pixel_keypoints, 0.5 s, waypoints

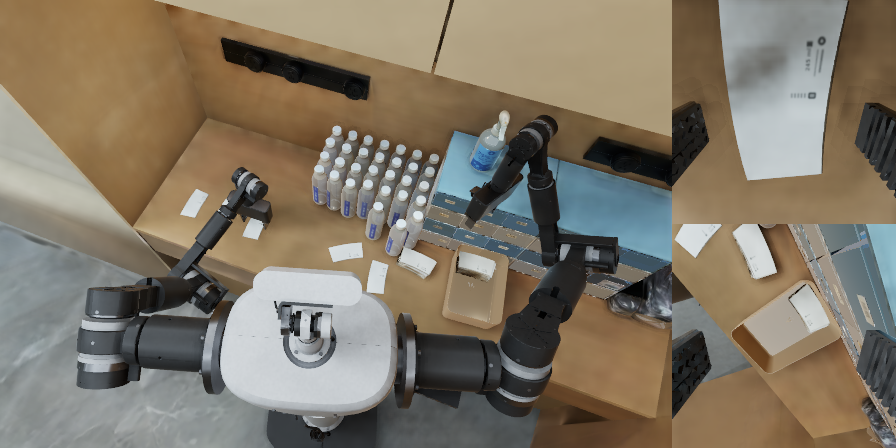R 396 -23 1135, -2 51 86, 78 -53 33, 80. L -291 -9 1494, -1 48 88, 94 31 -16, 80. Camera 1346, 1 -47 -88

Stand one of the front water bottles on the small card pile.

R660451500 L412466487427497490410487487
